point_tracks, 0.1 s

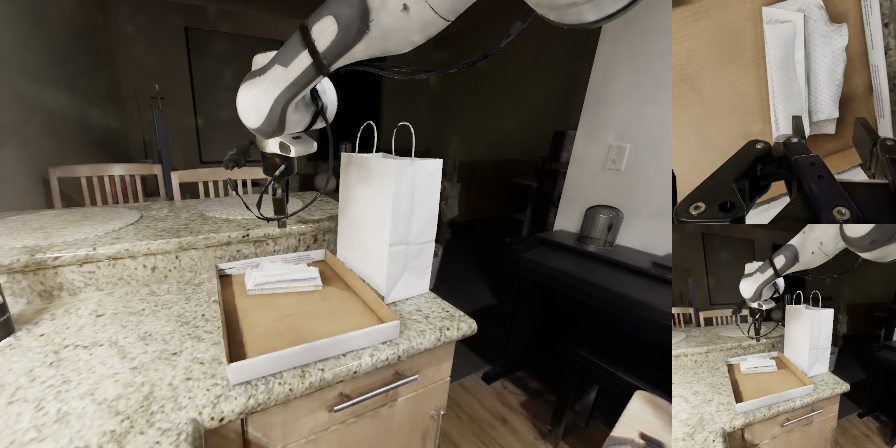R -127 -11 721, -3 88 47, -9 -47 88, 40. Camera 392, 2 -96 -29
0: (280.4, 170.8, 0.664)
1: (282.3, 225.2, 0.694)
2: (283.8, 213.7, 0.747)

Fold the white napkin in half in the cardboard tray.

0: (280.1, 172.5, 0.665)
1: (281.9, 226.5, 0.696)
2: (283.4, 215.1, 0.747)
